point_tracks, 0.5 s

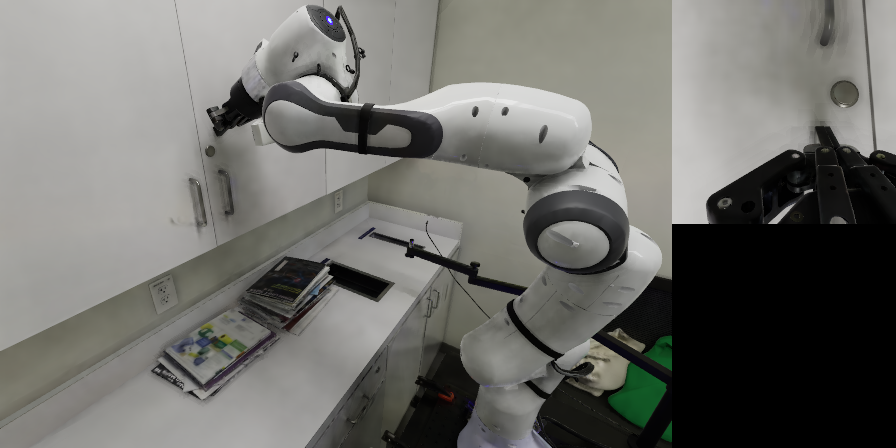R -250 -203 714, -69 27 67, -57 35 -74, 0. Camera 866, 0 -91 -42
0: (248.4, 100.8, 0.634)
1: (223.4, 129.1, 0.722)
2: (215.7, 130.4, 0.707)

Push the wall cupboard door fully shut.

0: (266.0, 113.8, 0.620)
1: (245.2, 140.1, 0.722)
2: (222.3, 144.7, 0.676)
